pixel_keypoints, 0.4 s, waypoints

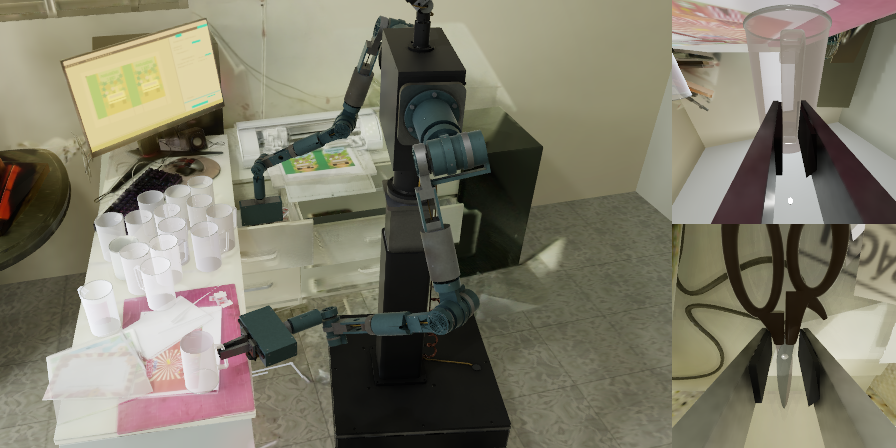R -271 45 2505, 0 83 56, 97 -14 20, 21. L -262 299 1580, -86 27 -43, 50 49 -71, 11. Base. Camera 1222, 0 -83 -56

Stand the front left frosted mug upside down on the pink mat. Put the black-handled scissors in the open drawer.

R426479500425519501430518500 L436668501392698504389690499 B500500500
